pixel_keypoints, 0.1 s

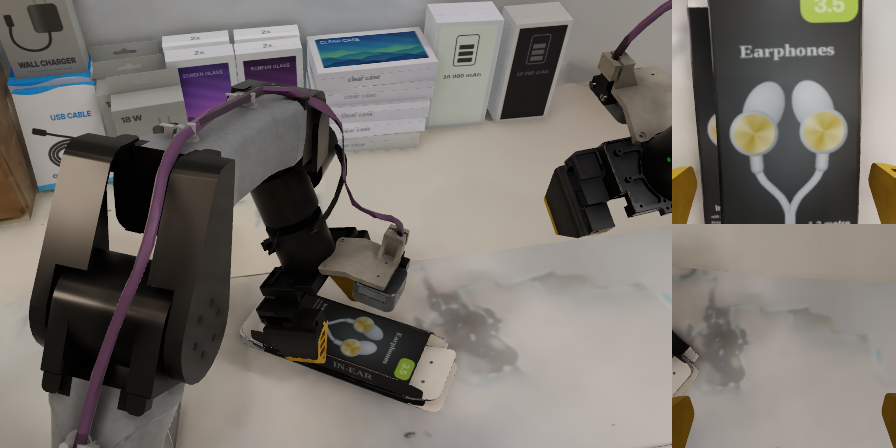R 251 -18 585, -11 29 95, 96 -20 17, 92. L 1 103 695, 32 82 47, -42 57 -71, 88. Camera 620, 0 -70 -71

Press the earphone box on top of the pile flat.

R860391500721489499836452501 L462479465476680471521570477
